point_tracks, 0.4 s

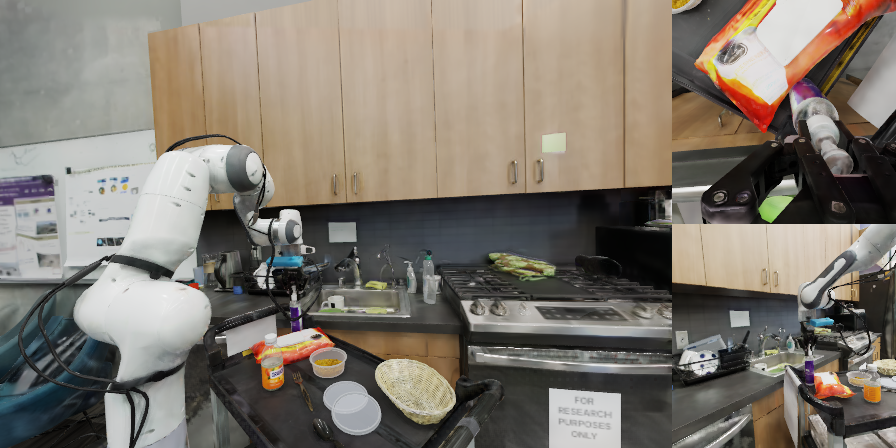R -161 288 1080, 6 100 4, -95 4 31, 28. Camera 495, -5 -100 -4
0: (293.2, 266.9, 1.075)
1: (300.7, 297.4, 1.072)
2: (289.6, 296.9, 1.087)

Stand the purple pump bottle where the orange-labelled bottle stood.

0: (296.3, 267.5, 1.047)
1: (300.4, 298.7, 1.048)
2: (295.6, 298.5, 1.054)
